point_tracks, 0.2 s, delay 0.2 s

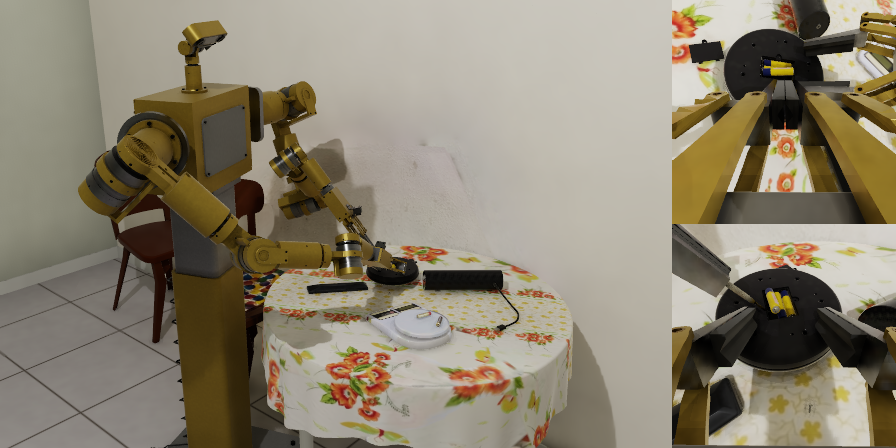R 164 133 2048, 36 25 90, 91 13 -40, 62. L 112 83 2079, 60 80 4, -18 19 -96, 1. Camera 875, 0 -94 -34
0: (378.6, 260.6, 1.941)
1: (378.2, 266.5, 2.065)
2: (403.9, 270.9, 2.032)
10: (349.4, 219.6, 2.074)
11: (372.5, 252.1, 2.069)
12: (373.4, 250.6, 2.089)

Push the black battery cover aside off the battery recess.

0: (378.7, 260.5, 1.942)
1: (377.8, 267.0, 2.066)
2: (403.6, 271.4, 2.033)
10: (343.9, 224.6, 2.082)
11: (370.0, 254.6, 2.075)
12: (370.9, 253.1, 2.094)
